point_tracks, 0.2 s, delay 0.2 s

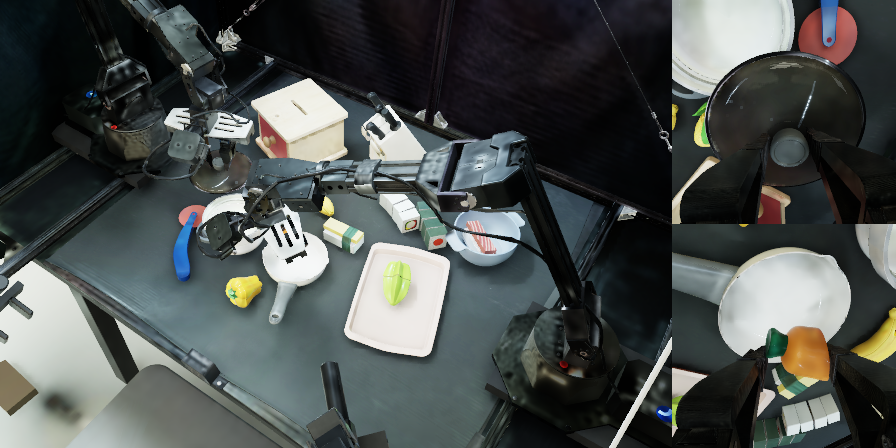R -79 30 1082, 10 44 89, -38 -81 44, 38. L -219 -113 1167, -1 66 75, -97 -19 15, 25. Camera 915, 1 -67 -75
0: (277.2, 209.4, 0.975)
1: (296.2, 255.3, 1.069)
2: (284.4, 227.5, 1.095)
10: (209.4, 112.4, 1.077)
11: (207.1, 161.6, 1.170)
12: (229.7, 165.7, 1.163)

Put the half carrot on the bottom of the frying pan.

0: (279.3, 224.5, 1.018)
1: (293.8, 258.3, 1.121)
2: (289.9, 249.1, 1.129)
10: (209.3, 112.3, 1.077)
11: (213.3, 162.6, 1.168)
12: (223.4, 164.5, 1.165)
